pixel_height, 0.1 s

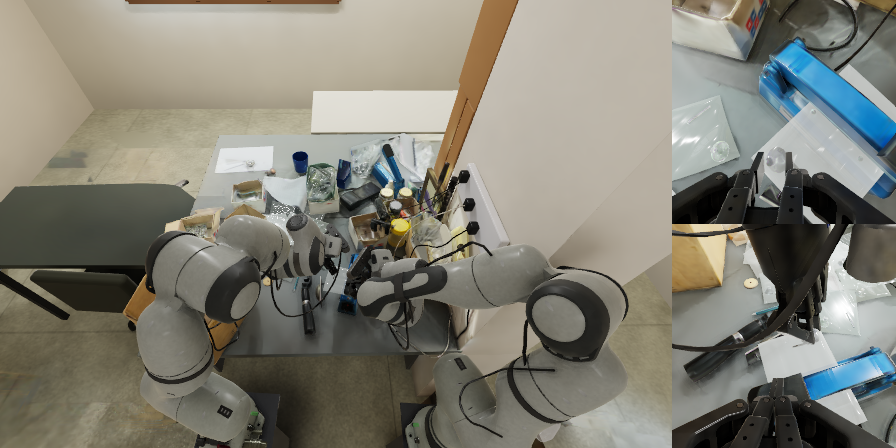R 52 977 530, -52 78 34, 55 -1 84, 0. L -9 1035 627, 31 94 12, 51 -6 -86, 25. Camera 1127, 0 77 63, 100 0 0

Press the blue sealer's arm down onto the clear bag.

R350285147500500501501 L333268093500500500475
